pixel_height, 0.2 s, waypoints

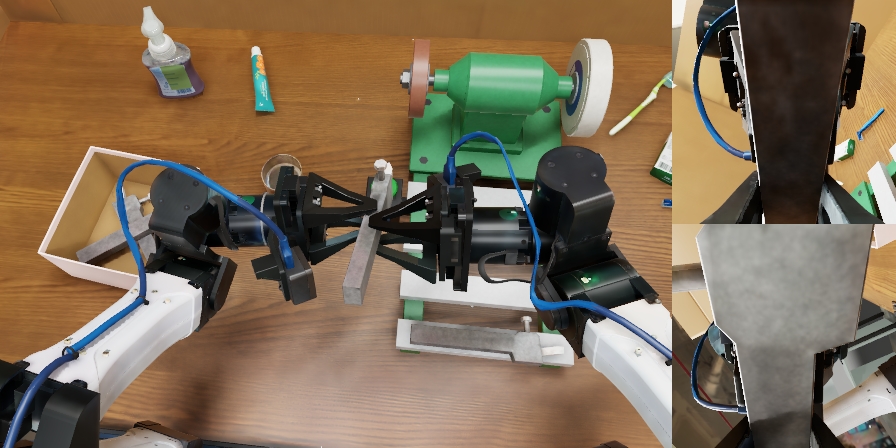R 11 544 239, -100 7 7, 3 91 -41, 24. L 0 555 264, 100 -5 -2, 4 91 -41, 24. Camera 846, -5 91 42, 100 6 0

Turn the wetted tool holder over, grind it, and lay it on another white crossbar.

R378234303500500500476 L367217291500500500476
